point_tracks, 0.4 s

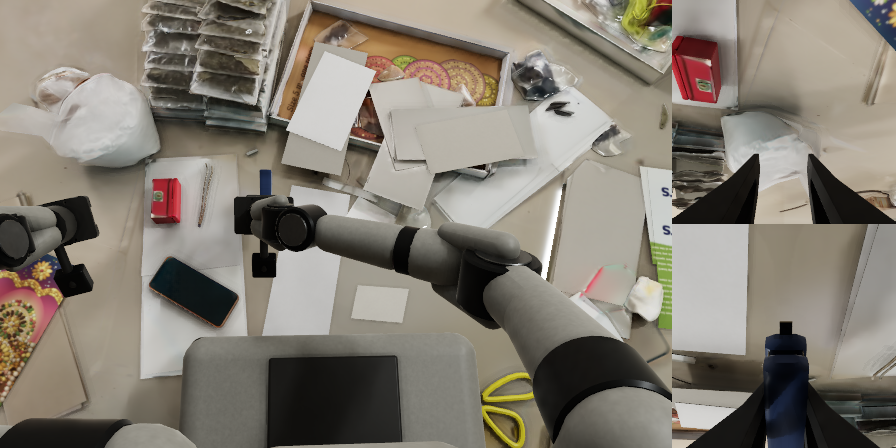R -133 -26 959, -10 -13 99, -99 0 -10, 20. L -429 -9 832, -18 -11 98, -96 24 -15, 30. Camera 999, 6 -32 -95
0: (263.4, 217.8, 0.841)
1: (276.6, 210.5, 0.961)
2: (255.3, 210.4, 0.957)
10: (48.7, 227.3, 0.715)
11: (60.0, 222.3, 0.828)
12: (91.5, 214.9, 0.836)

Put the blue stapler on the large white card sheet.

0: (214.9, 240.7, 0.859)
1: (230.0, 237.5, 0.980)
2: (219.5, 237.5, 0.978)
10: (48.7, 227.2, 0.715)
11: (59.9, 222.2, 0.828)
12: (91.6, 214.8, 0.836)
